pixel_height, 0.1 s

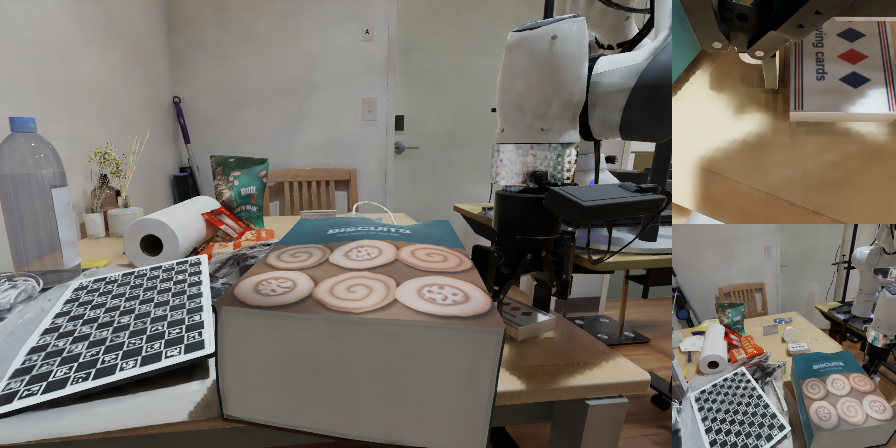R 229 219 433, 0 100 0, 91 0 42, 83. Camera 230, 0 21 98, 100 1 0

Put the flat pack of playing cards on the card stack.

R517318011500500500495
